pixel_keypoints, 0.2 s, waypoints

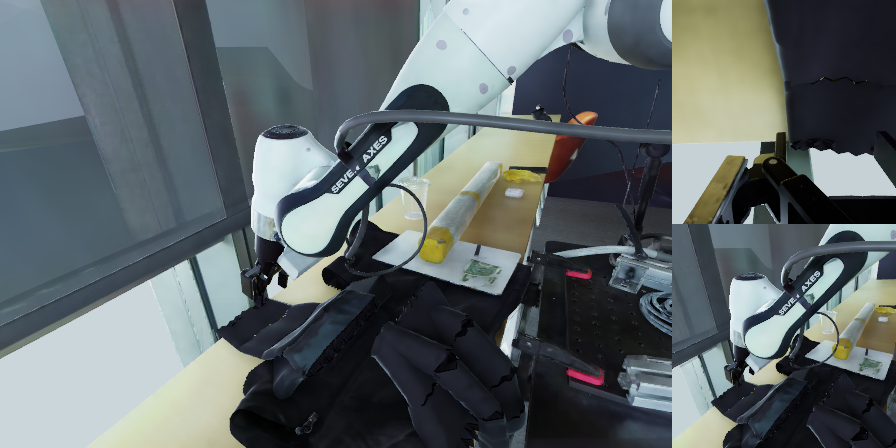R -133 141 670, -17 81 56, -56 39 -73, 67. Camera 444, -9 -91 -41

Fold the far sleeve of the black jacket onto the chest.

R438555522448599524416637519
